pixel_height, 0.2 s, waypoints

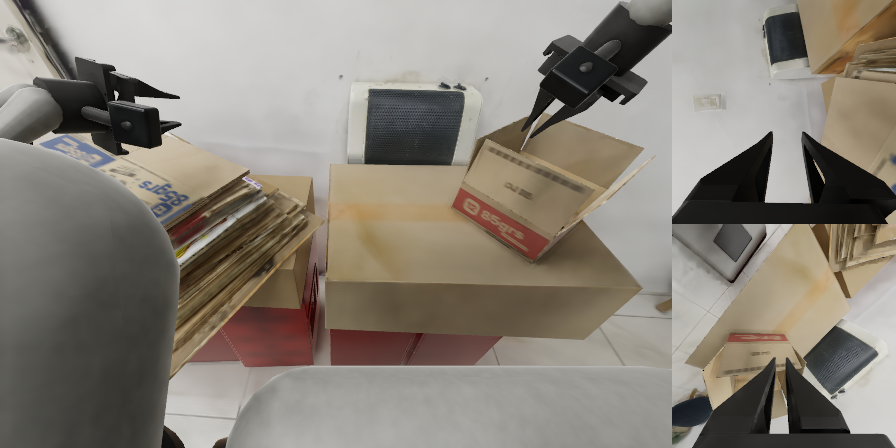R 276 169 364, -22 95 22, -64 -31 70, 11. L -243 165 404, 52 34 79, -18 94 -29, 35. Base. Camera 439, 0 70 71, 100 -1 0

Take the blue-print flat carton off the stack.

R534127270500500500501 L171110274500500500501 B500511505
